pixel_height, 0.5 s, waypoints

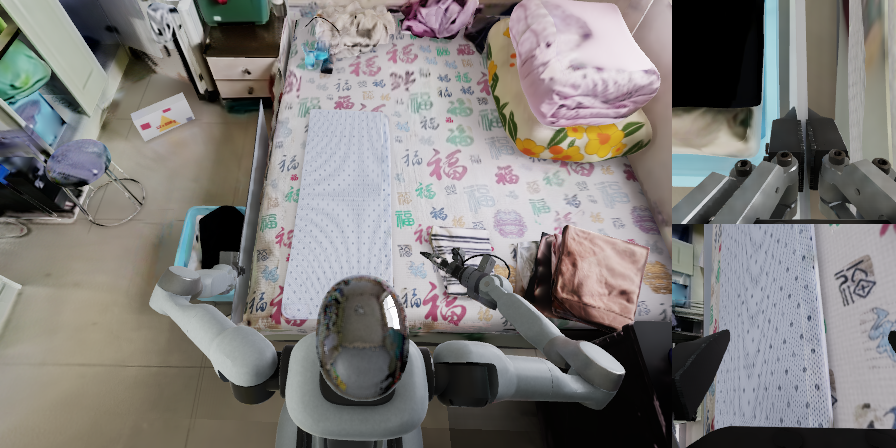R 324 1288 579, -54 56 62, 65 75 -11, 98. L -440 1505 635, -4 86 50, 100 5 0, 5. Camera 1620, -1 87 49, 100 1 0

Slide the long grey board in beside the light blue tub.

R427258333500500501499 L241256129505500499495
